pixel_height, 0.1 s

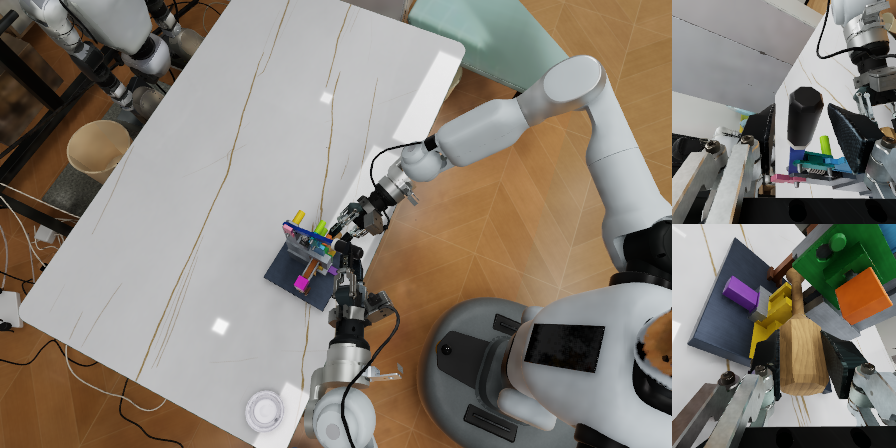R -11 1039 290, -73 35 -59, -62 -71 35, 34. L 32 788 202, 5 23 97, 37 90 -23, 46. Camera 1100, 0 95 31, 100 0 0

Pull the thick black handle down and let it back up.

R332243061500500500466 L352251310500500500454
